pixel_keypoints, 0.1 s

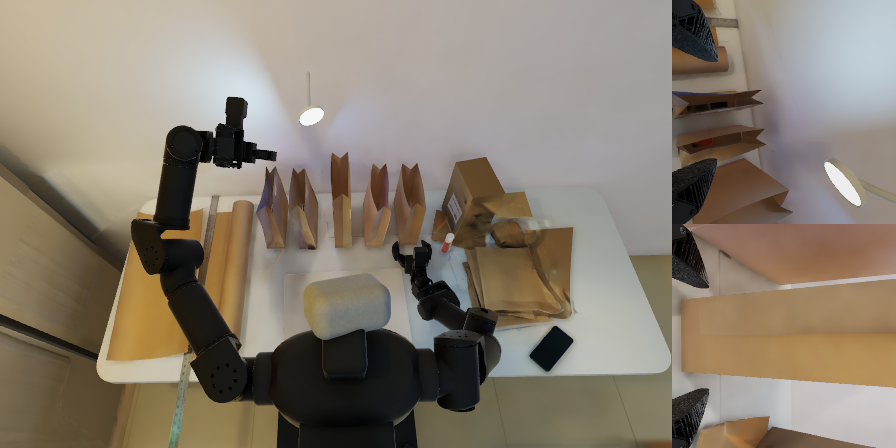R 294 64 1592, -1 -63 78, 100 -3 -1, 92. L -238 -207 1189, 12 -11 99, 99 13 -10, 92. Camera 1434, -3 -51 -86

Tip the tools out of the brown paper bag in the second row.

R577545511558515511586514510
